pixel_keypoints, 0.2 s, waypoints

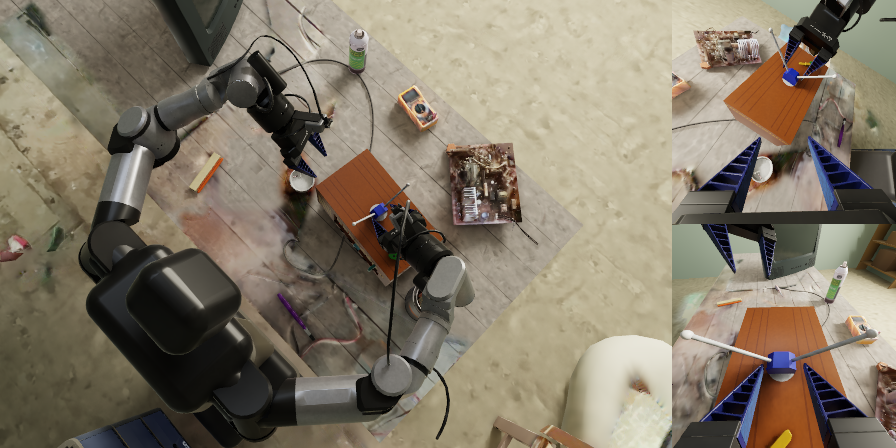R 122 -27 1294, -52 -57 64, 80 -59 12, 59. L -42 -151 1266, 60 59 54, -35 80 -48, 70. Camera 1451, -1 -22 -97

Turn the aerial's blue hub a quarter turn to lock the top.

R572521508540485510547478505 L452362500478429501490393498
